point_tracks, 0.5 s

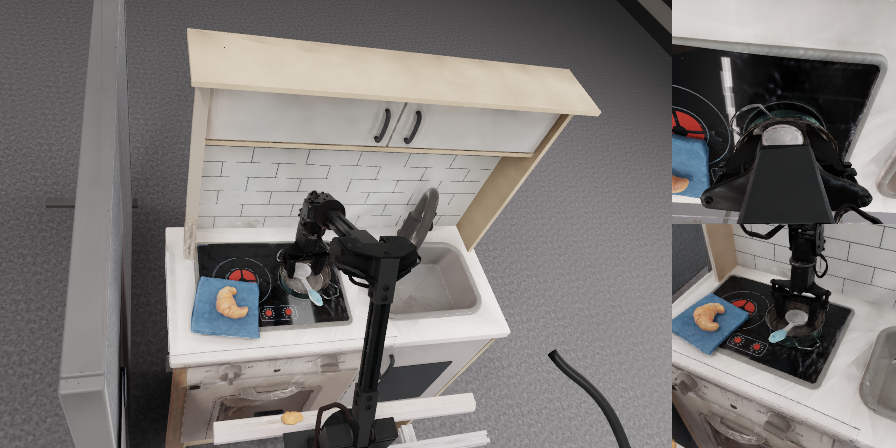R -62 84 1022, -20 75 63, 92 -7 38, 43. Camera 855, 25 -62 -74
0: (314.5, 220.5, 0.947)
1: (287.4, 270.2, 1.010)
2: (318.6, 266.8, 1.034)

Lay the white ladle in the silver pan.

0: (321.1, 202.6, 0.912)
1: (292.9, 255.2, 0.975)
2: (324.2, 252.3, 0.999)
